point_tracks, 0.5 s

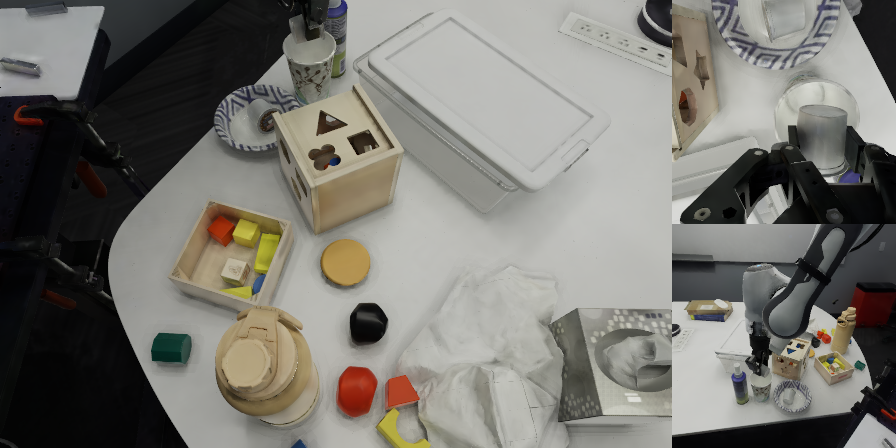R -45 -314 673, 1 45 89, -39 -82 42, 41. Camera 612, 0 -46 -89
0: (300.2, -55.7, 0.566)
1: (314.2, 35.8, 0.660)
2: (300.2, 11.6, 0.686)

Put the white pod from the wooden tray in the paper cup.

0: (303.4, -57.3, 0.572)
1: (310.9, 26.1, 0.673)
2: (306.0, 18.1, 0.682)
